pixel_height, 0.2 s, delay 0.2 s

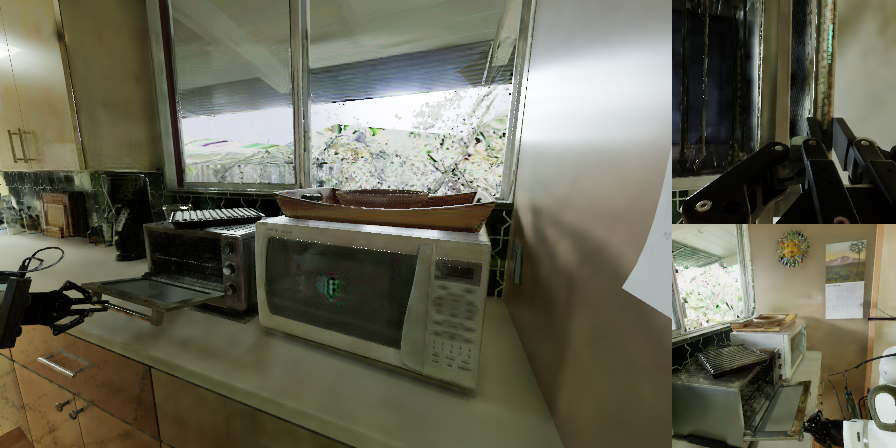R -633 351 678, 65 31 70, -12 95 -30, 16. Camera 422, 0 18 98, 100 0 0

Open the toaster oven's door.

R106315042504501499484
